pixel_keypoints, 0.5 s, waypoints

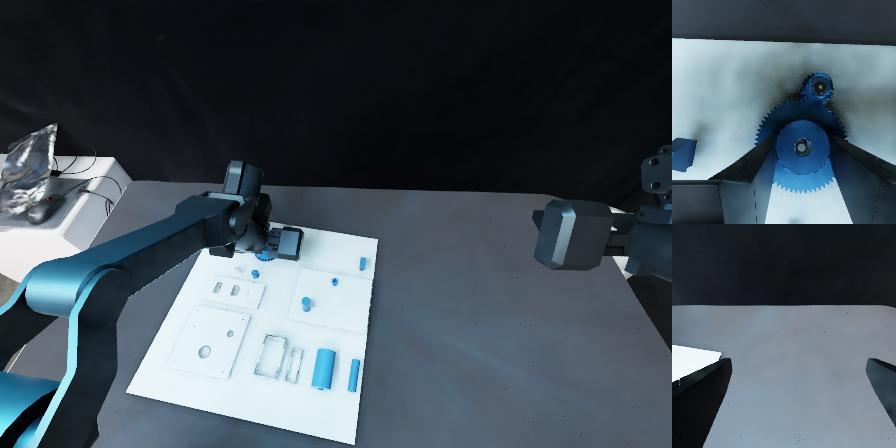R 282 -6 328, -3 -27 96, 100 3 4, 86. L -155 45 613, 4 21 98, 99 13 -7, 29. Camera 557, 2 -59 -81

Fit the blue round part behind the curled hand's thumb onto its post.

R868552500 L410516498443534497416528499
